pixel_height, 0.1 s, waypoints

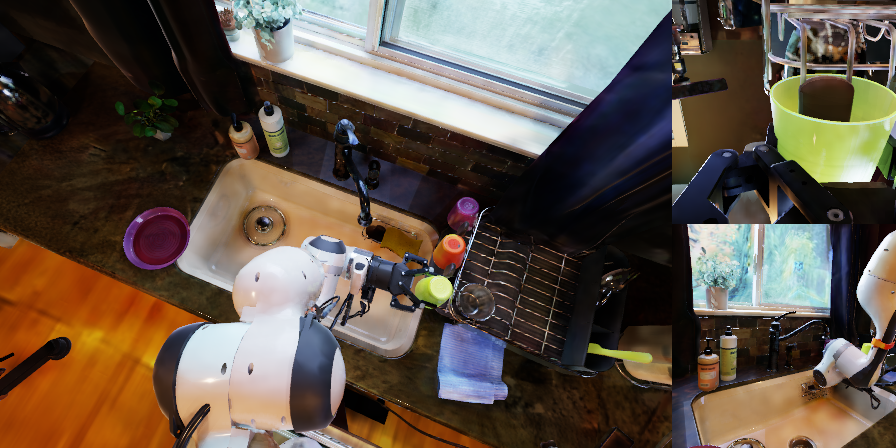R 251 787 105, 93 -12 -33, 34 0 94, 69. Camera 912, 1 94 33, 100 -1 0

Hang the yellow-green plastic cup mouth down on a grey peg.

R437292118500500500460
